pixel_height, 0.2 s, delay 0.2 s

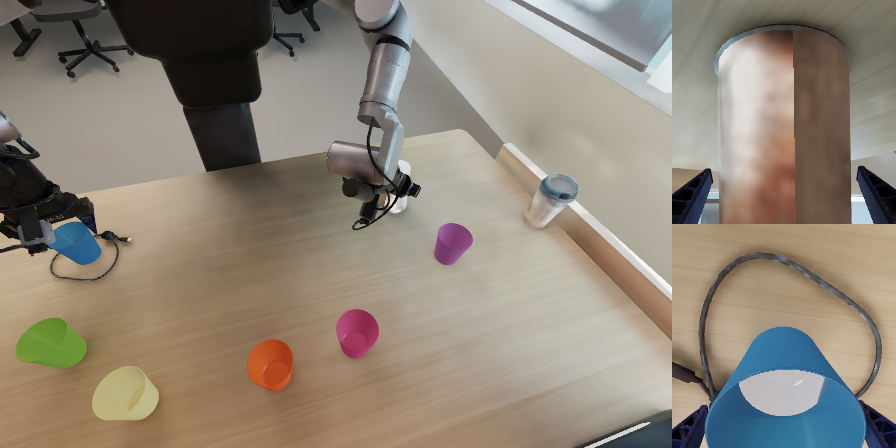R -578 574 425, 0 100 0, -88 0 -48, 86. L 175 575 621, 39 75 54, -81 0 58, 87. Camera 645, 2 77 64, 100 -2 0

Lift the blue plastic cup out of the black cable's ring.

R072239070500500500492 L397184069500500500491
